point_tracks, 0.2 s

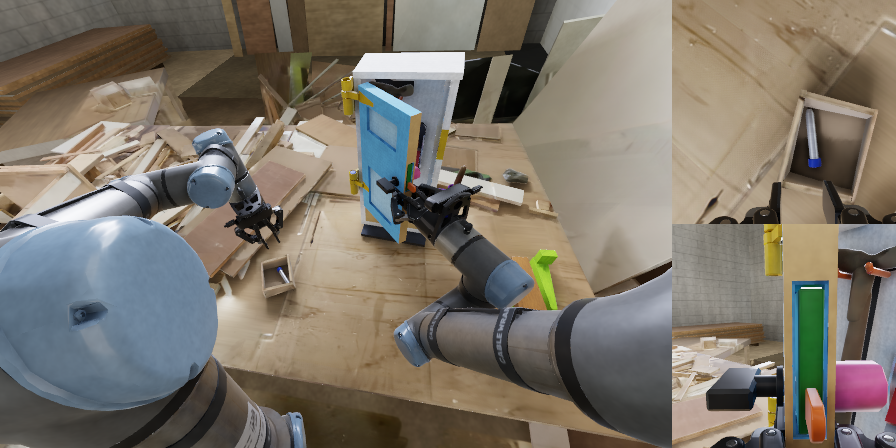R 145 -87 642, -46 -63 63, 88 -41 23, 25. L -182 50 778, 27 73 62, -86 48 -19, 32. Camera 734, -10 -67 -74
0: (432.7, 218.6, 0.567)
1: (389.8, 190.6, 0.637)
2: (405.9, 183.2, 0.648)
10: (252.1, 209.2, 0.703)
11: (263.5, 246.2, 0.773)
12: (279.9, 237.2, 0.783)

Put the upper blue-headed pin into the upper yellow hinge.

0: (432.7, 218.7, 0.567)
1: (394.4, 188.6, 0.640)
2: (401.5, 185.4, 0.645)
10: (256.6, 222.5, 0.736)
11: (264.4, 258.8, 0.799)
12: (280.2, 249.9, 0.815)
